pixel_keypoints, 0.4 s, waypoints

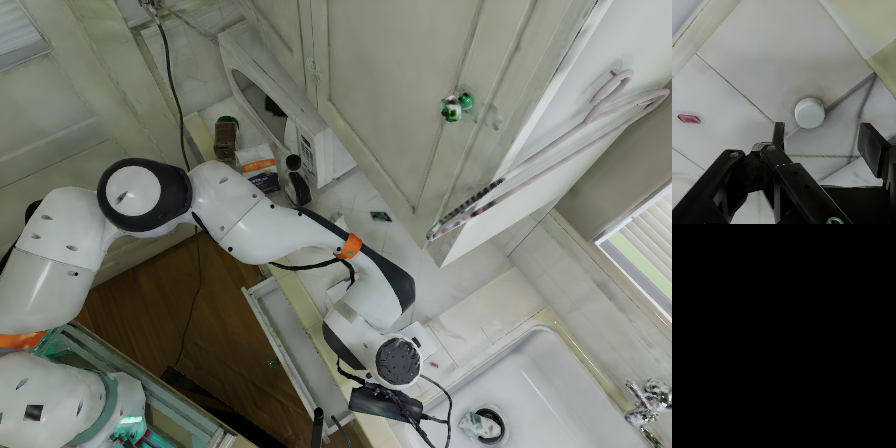R 107 309 972, 5 31 95, -98 -19 11, 53. Camera 1084, 0 -45 -89

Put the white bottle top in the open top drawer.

R552693516562698516533690513
